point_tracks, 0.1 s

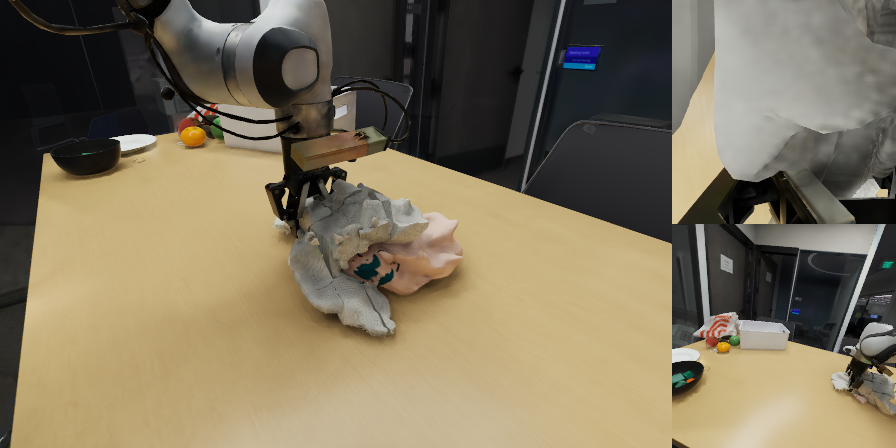R -45 6 663, 2 88 48, -84 28 -47, 57. Camera 344, -3 -88 -46
0: (306.5, 162.0, 0.605)
1: (329.0, 221.2, 0.681)
2: (291.1, 233.7, 0.645)

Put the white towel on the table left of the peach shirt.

0: (285.1, 126.6, 0.562)
1: (301.7, 197.9, 0.625)
2: (282.1, 203.3, 0.609)
